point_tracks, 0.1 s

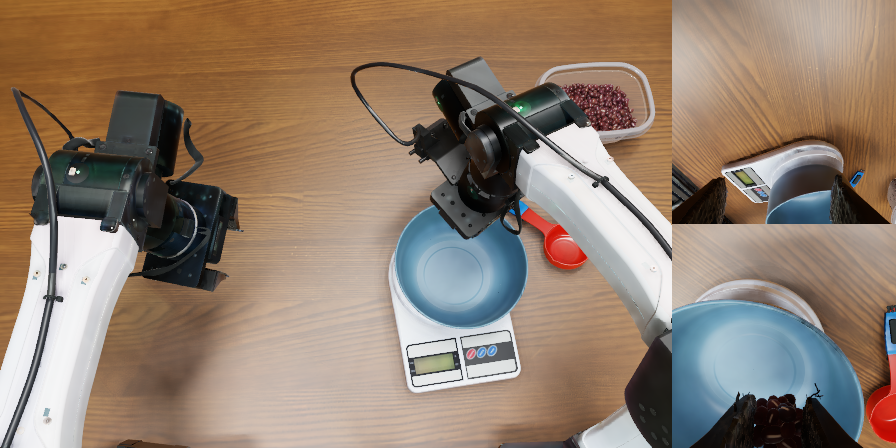R 156 -11 809, -3 30 95, 78 -59 21, 19. L -126 29 735, 30 22 93, 21 -96 17, 48. Camera 912, -1 -33 -95
0: (489.0, 179.2, 0.695)
1: (452.1, 224.1, 0.805)
2: (475.7, 205.5, 0.813)
10: (163.8, 226.0, 0.623)
11: (229.6, 220.5, 0.740)
12: (215.0, 279.9, 0.729)

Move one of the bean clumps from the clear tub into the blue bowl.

0: (477.1, 206.9, 0.736)
1: (451.5, 247.1, 0.846)
2: (466.5, 234.7, 0.851)
10: (164.0, 226.1, 0.623)
11: (229.6, 220.4, 0.740)
12: (215.0, 280.0, 0.729)
